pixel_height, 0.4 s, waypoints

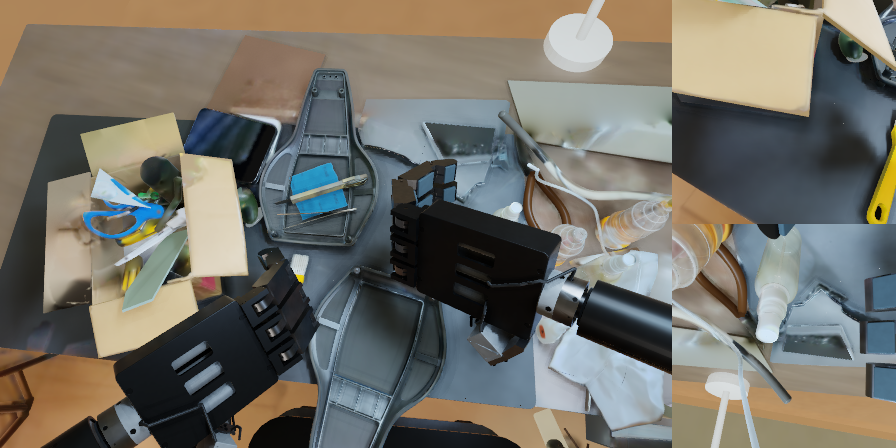R 141 525 154, 58 59 56, 60 15 -79, 70, tips -110 -57 137, -128 -135 137, -102 -153 137, -78 -173 129. L -184 555 19, -51 83 23, 34 -4 94, 114, tips -113 44 143, -159 172 128, -135 195 128, -108 213 120. Camera 613, -8 95 32, 100 8 0

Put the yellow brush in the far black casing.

R481237085500500500499t501500500i500499500m500500500r500500500 L229347053499501500499t500500500i500500500m500500500r500500500
